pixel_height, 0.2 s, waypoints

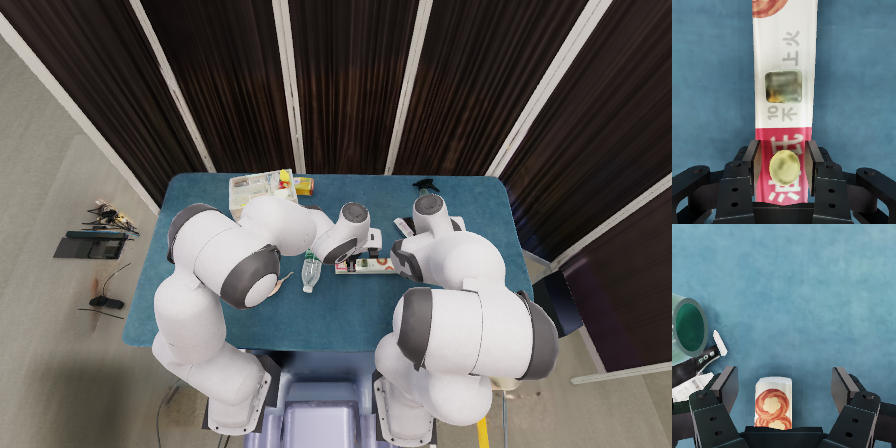R 320 1048 466, 29 96 1, 2 1 -100, 64. L 47 1124 475, 0 100 0, 0 0 -100, 31. Camera 1187, 0 87 48, 100 0 0

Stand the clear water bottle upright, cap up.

R436255138500500500502 L350262065
